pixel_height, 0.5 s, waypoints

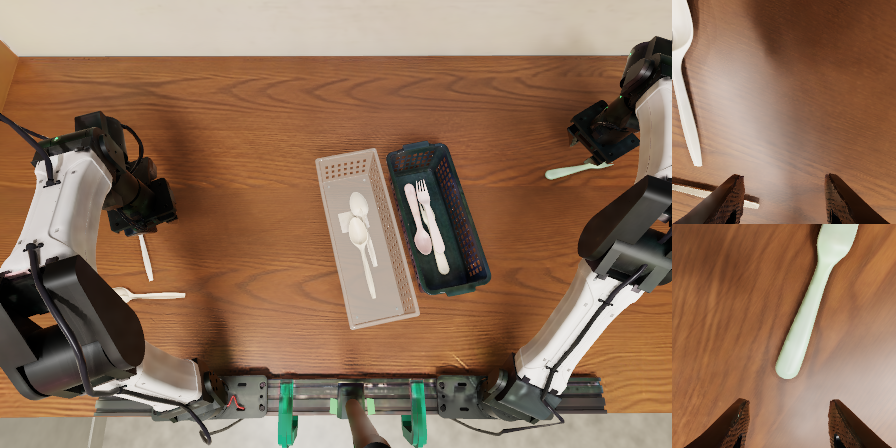R 490 686 390, 13 99 11, 50 3 -86, 39. L -315 687 238, 4 100 -1, 93 -3 37, 40. Camera 786, 0 95 33, 100 0 0

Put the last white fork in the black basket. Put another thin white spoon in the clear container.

R600152083501524494501 L135221088499502503501
